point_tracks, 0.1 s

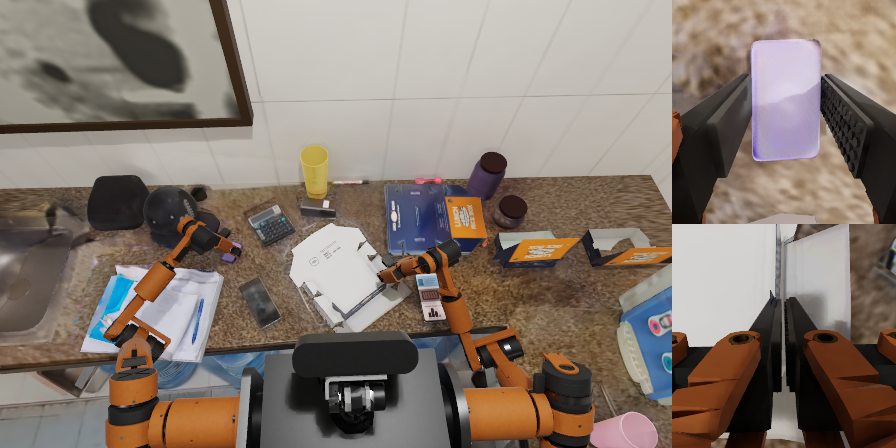R 148 164 1313, -24 20 95, 80 -51 31, 2. L -356 92 1396, 14 27 95, 90 37 -23, 40. Camera 1257, -1 -53 -85
0: (395.7, 271.2, 1.199)
1: (379.1, 276.5, 1.309)
2: (384.2, 272.8, 1.316)
10: (218.2, 242.8, 1.281)
11: (240.0, 253.9, 1.389)
12: (225.3, 247.3, 1.403)

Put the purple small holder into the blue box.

0: (395.7, 271.2, 1.199)
1: (379.3, 276.3, 1.310)
2: (384.0, 272.9, 1.316)
10: (217.8, 242.2, 1.275)
11: (238.5, 252.8, 1.384)
12: (226.2, 247.3, 1.396)
